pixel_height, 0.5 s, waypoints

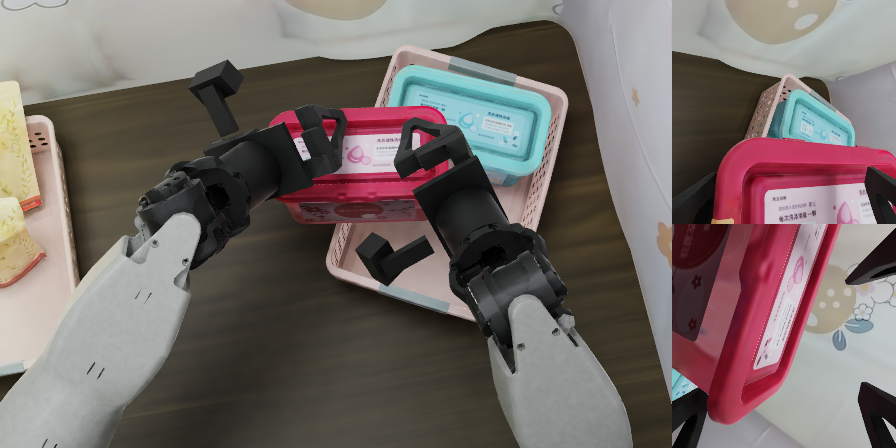R 94 1002 356, -27 56 78, -41 -80 43, 90. L -33 1032 394, 48 61 63, 77 -64 4, 90. Camera 1257, 0 96 28, 100 0 0

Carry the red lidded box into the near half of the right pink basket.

R475186256505518506499 L388159238495520493499
